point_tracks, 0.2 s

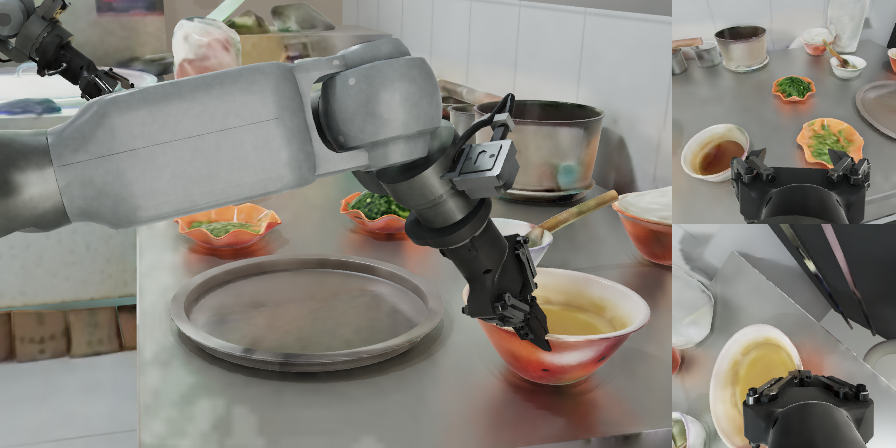R 201 116 795, 55 68 48, -37 72 -58, 3. L -294 -164 1323, 80 58 15, -4 30 -95, 89. Camera 413, 1 -95 -30
0: (487.1, 262.5, 0.738)
1: (548.2, 335.1, 0.802)
2: (542.9, 354.1, 0.789)
10: (87.9, 76.1, 1.305)
11: (142.8, 128.0, 1.271)
12: (159.8, 115.5, 1.375)

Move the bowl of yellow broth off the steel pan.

0: (485.6, 263.9, 0.738)
1: (548.8, 329.1, 0.808)
2: (539.3, 362.9, 0.784)
10: (95.9, 79.9, 1.323)
11: (149.1, 133.6, 1.298)
12: (165.4, 119.4, 1.388)
